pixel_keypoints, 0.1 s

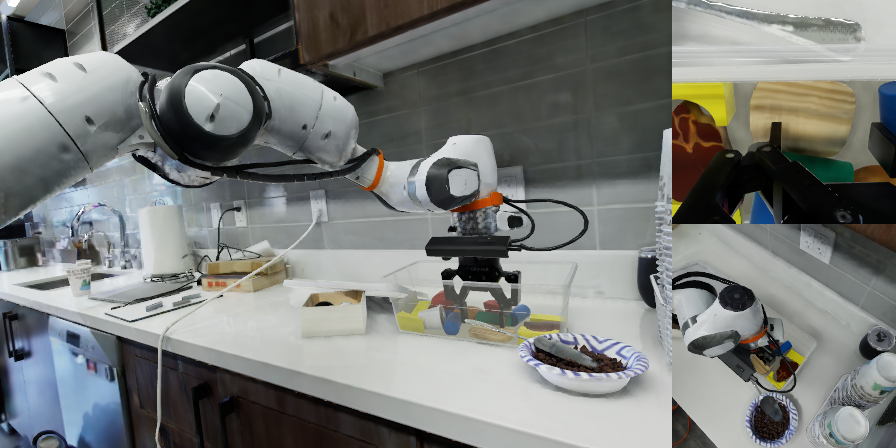R 279 184 740, 11 99 9, -80 3 61, 68. Camera 279, -10 -99 -6

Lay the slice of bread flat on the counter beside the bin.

R647557491683655484626645500
